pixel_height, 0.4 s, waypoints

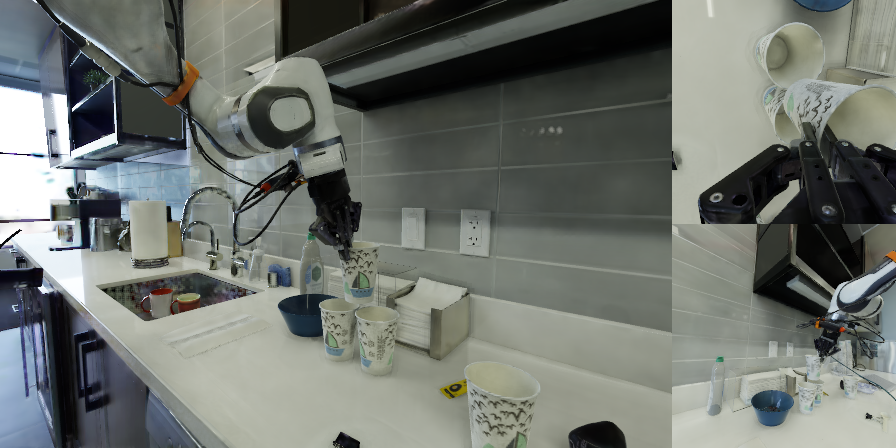R 20 109 634, 24 94 24, 63 -34 70, 7. Camera 348, 0 8 100, 100 0 0

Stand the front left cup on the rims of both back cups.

R346253236501499501501
